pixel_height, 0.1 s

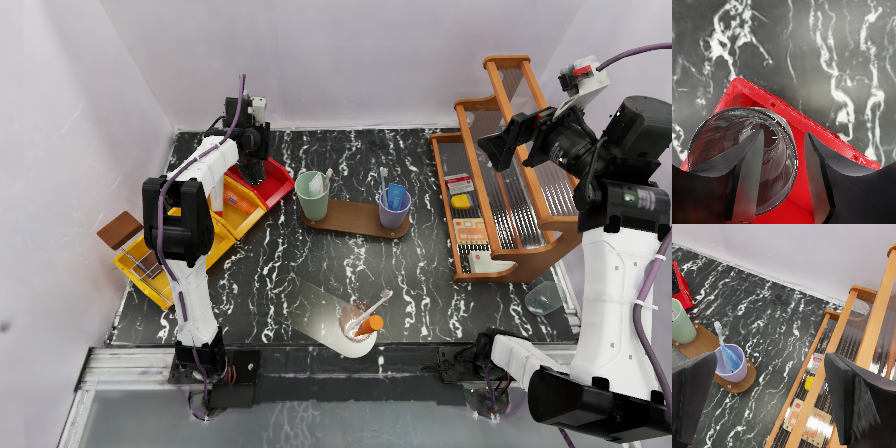R 289 441 448, -43 18 89, 90 0 43, 90. L -235 738 682, 4 70 72, 99 5 -10, 29. Camera 849, -2 86 51, 100 2 0

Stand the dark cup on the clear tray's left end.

R507130408500500500501 L261155101498501500501
